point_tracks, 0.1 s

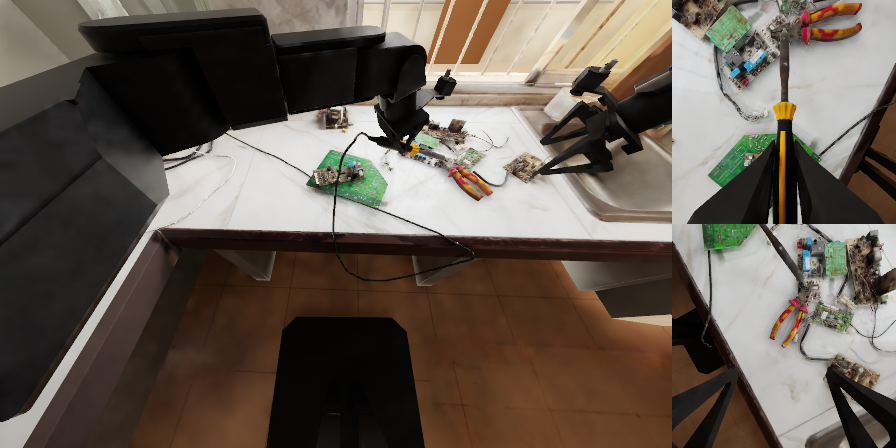R 425 -140 376, -35 28 89, 51 -74 43, 100. L 150 -182 438, 31 40 86, 33 81 -49, 21. Base. Camera 402, -1 -51 -86
0: (662.6, 102.6, 0.269)
1: (547.8, 172.5, 0.350)
2: (548.9, 137.6, 0.402)
10: (399.5, 95.1, 0.335)
11: (405.0, 151.5, 0.428)
12: (396.2, 140.8, 0.448)
base: (0.000, 0.000, 0.000)

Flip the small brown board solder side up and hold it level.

0: (662.6, 102.3, 0.269)
1: (547.8, 172.2, 0.350)
2: (548.9, 137.5, 0.402)
10: (399.6, 94.4, 0.334)
11: (402.7, 148.1, 0.433)
12: (398.5, 143.0, 0.442)
